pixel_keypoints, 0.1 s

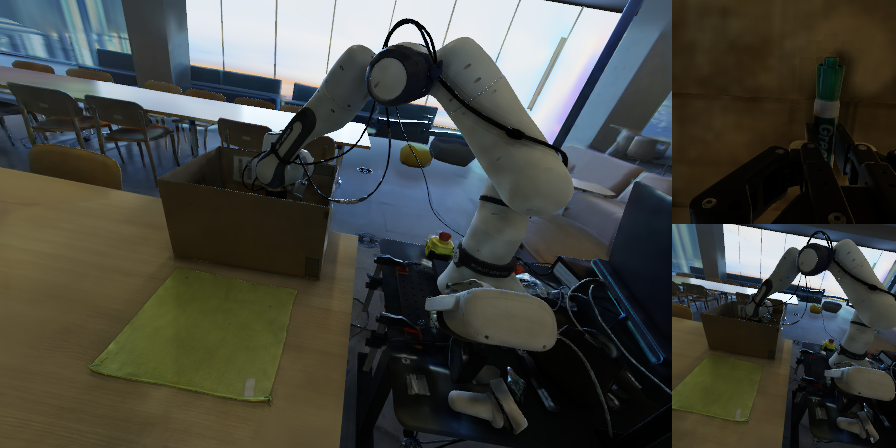R -225 15 999, -13 85 50, -6 50 -86, 17. Camera 585, 14 -85 -50

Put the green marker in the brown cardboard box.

R440462502440504495438508510
